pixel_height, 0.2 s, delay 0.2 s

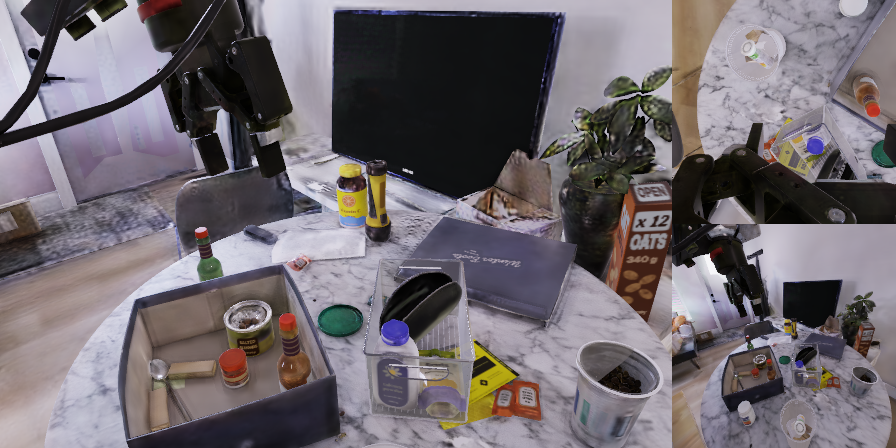R -91 149 385, 19 98 -12, -70 22 68, 87. Camera 589, -3 47 88, 100 6 0

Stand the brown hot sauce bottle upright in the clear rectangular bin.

R259215378502479508495
